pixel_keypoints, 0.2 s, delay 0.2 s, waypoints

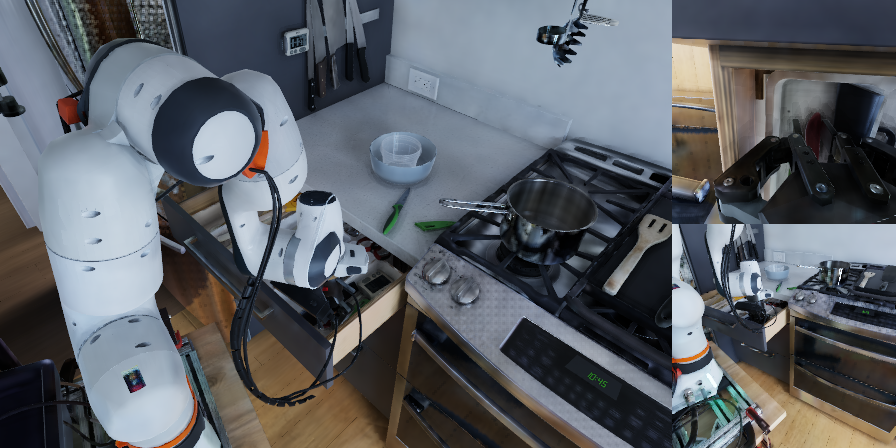R -12 220 1032, 7 79 61, -71 -39 58, 28. Camera 720, -1 -75 -66

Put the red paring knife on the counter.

R493593509503655510488639509
